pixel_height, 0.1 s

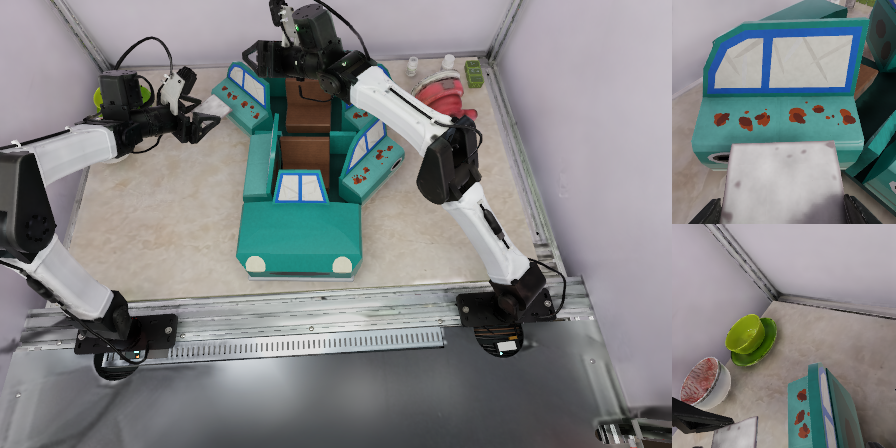R -162 578 663, -80 32 50, 59 53 61, 69. L -298 670 592, 62 48 62, 71 -1 -70, 69. Camera 829, 0 91 42, 100 0 0

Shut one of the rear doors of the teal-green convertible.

R261069220492497497501 L206112159500500500488
